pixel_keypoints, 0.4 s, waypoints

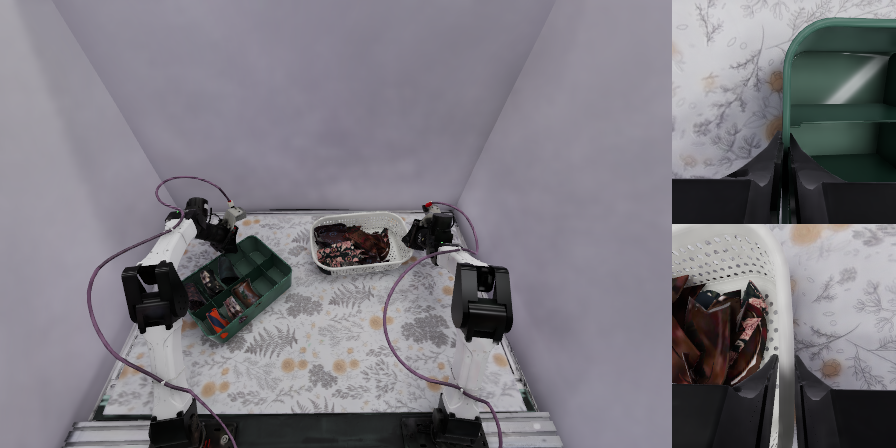R 258 54 1006, -27 -26 93, 93 17 32, 11. L -357 88 974, 46 25 85, 73 44 -52, 2. Camera 854, 0 -67 -74

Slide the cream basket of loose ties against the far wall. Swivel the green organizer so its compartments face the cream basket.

R587522535569506536574508531 L387532491418549480416546476
